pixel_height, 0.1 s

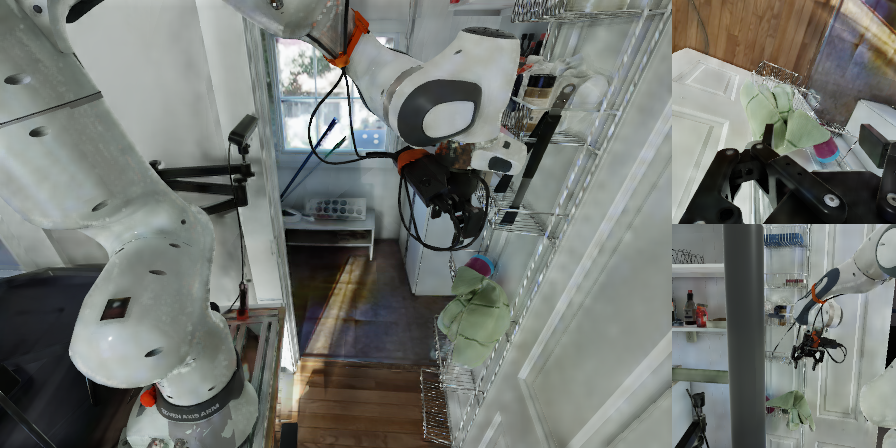R 225 330 500, 10 98 17, -25 -14 96, 81. Camera 592, 0 53 85, 100 0 0

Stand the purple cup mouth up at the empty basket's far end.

R443233229508491490499
